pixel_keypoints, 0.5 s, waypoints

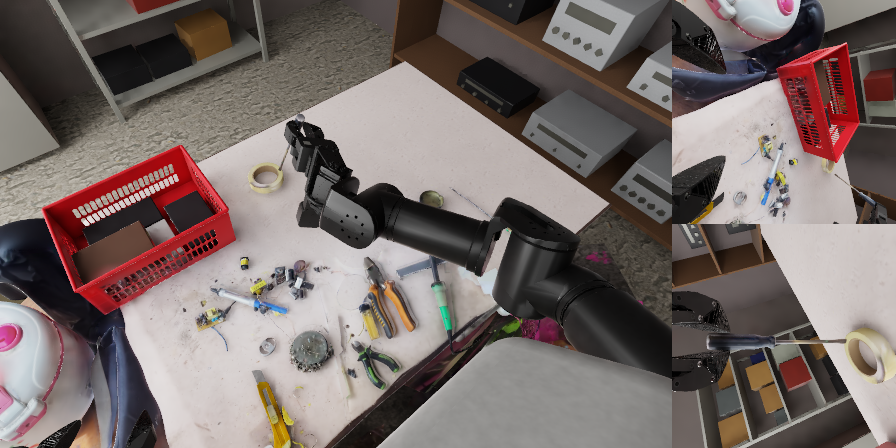R -82 -220 883, -29 -62 73, -92 -3 -39, 20. L -335 287 603, -10 -33 94, 99 -13 6, 92. Camera 823, 0 -56 -83

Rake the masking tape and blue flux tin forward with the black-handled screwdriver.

R466401496458362492449359500
